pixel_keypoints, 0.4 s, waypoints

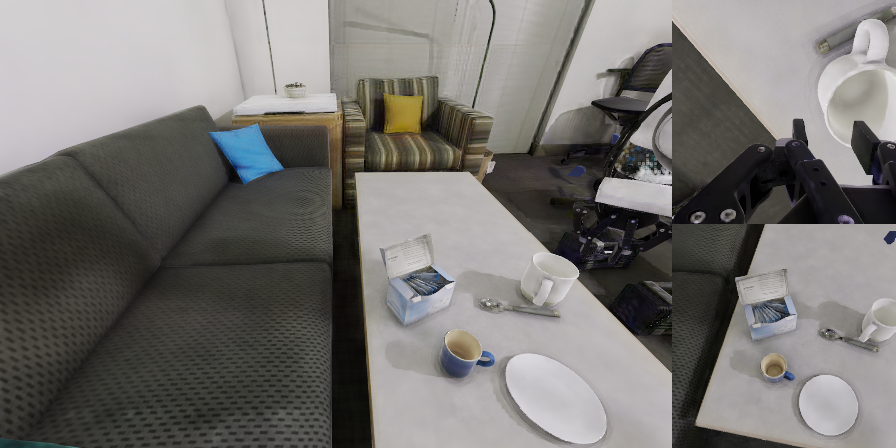R 521 57 533, 6 82 56, -76 -33 56, 39. Camera 511, -2 -84 -55

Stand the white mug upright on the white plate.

R766515604757593587720572590
